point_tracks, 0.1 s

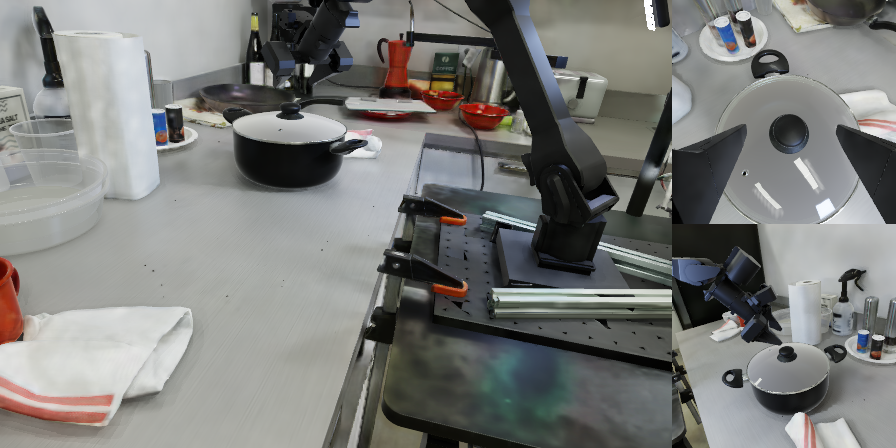R -84 -290 918, -47 42 78, 76 -25 60, 85. Camera 363, 6 -89 -45
0: (321.0, 38.4, 0.825)
1: (273.2, 83.5, 0.887)
2: (315.2, 80.2, 0.949)

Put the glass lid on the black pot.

done
